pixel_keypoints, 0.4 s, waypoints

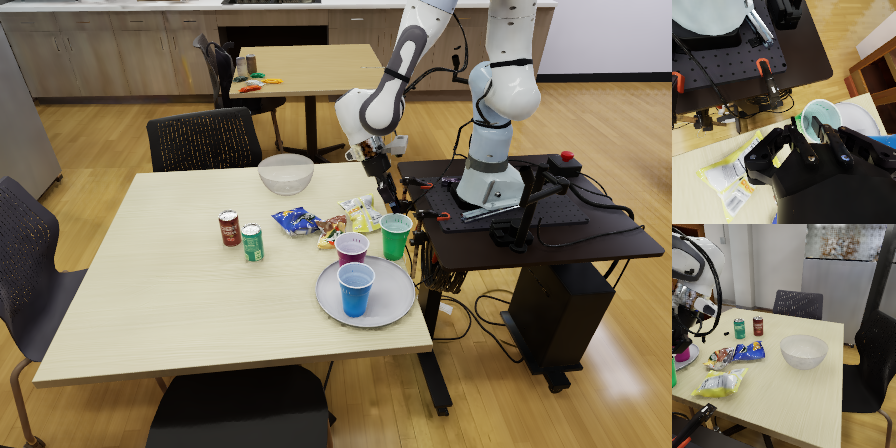R 172 -49 1275, 44 85 29, -19 40 -90, 33. Camera 859, 0 -80 -60

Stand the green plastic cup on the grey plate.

R545435507563485505562494511
